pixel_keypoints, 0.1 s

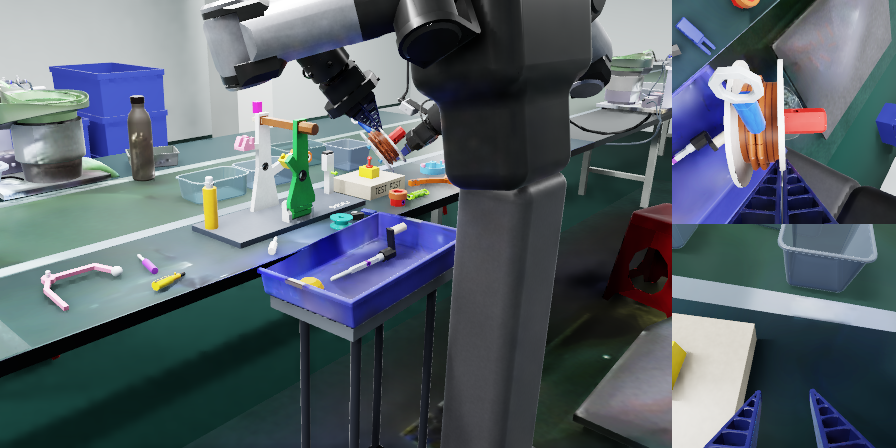R 178 -189 1745, -62 43 65, 55 -35 76, 37. L 87 -203 1311, 59 63 51, 76 -64 -9, 4. Camera 473, 1 -94 -33

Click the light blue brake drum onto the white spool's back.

R603361526572397538586392531 L508292500545352500538360500
